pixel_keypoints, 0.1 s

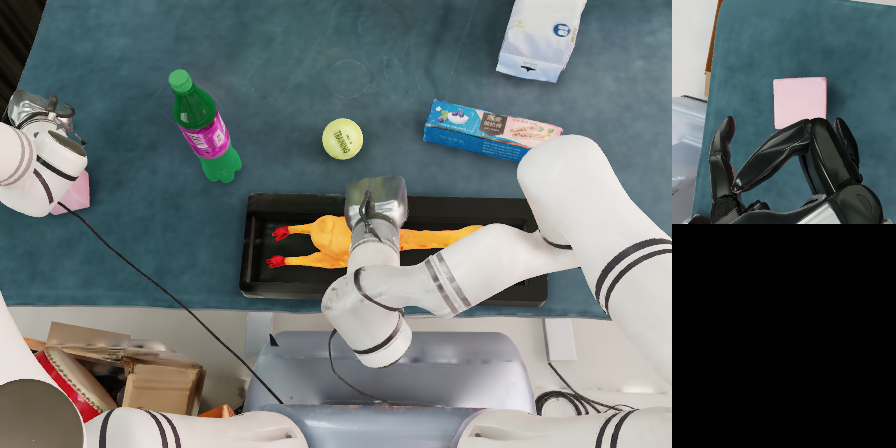R 42 20 843, -26 51 82, 1 -85 53, 60, tips -19 85 129, -31 136 143, -31 76 88, -43 83 71, -60 84 59. L -455 -95 890, -13 64 75, -17 -77 62, 104, tips 31 65 137, 45 159 140, 41 79 87, 54 83 72, 65 80 56. Camera 835, -9 -43 -90

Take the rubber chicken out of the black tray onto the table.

R558436467529523484529491457t500500500 L185315500213369500201452500
